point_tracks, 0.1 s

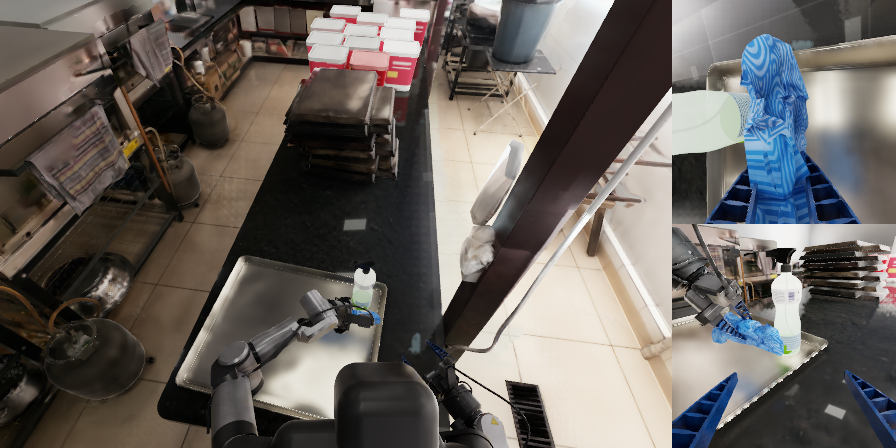R 266 419 1082, -51 -54 67, 86 -36 36, 100. L 54 341 1223, 41 27 87, -16 96 -23, 32. Camera 1240, 2 -67 -74
0: (443.7, 383.6, 1.002)
1: (402.7, 361.3, 1.060)
2: (430.9, 342.9, 1.104)
10: (337.5, 315.1, 1.119)
11: (349.4, 323.4, 1.217)
12: (351.6, 309.0, 1.229)

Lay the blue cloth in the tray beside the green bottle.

0: (443.7, 383.6, 1.002)
1: (402.5, 361.5, 1.060)
2: (431.0, 342.9, 1.104)
10: (345.3, 317.9, 1.148)
11: (357.3, 321.6, 1.249)
12: (358.3, 316.2, 1.253)
